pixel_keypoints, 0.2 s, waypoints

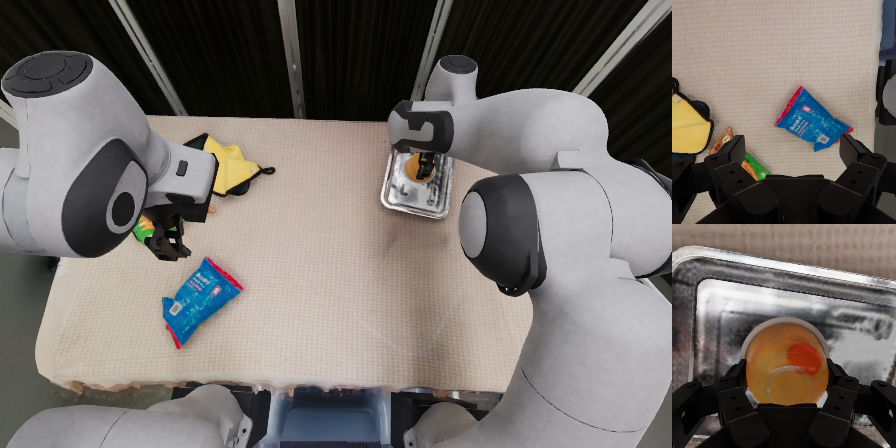R 228 -160 977, -1 43 90, -8 90 -43, 63. L -242 4 602, 0 40 92, -8 91 -40, 85. Camera 874, 0 -37 -93

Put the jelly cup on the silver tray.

R595369500583388505584436495
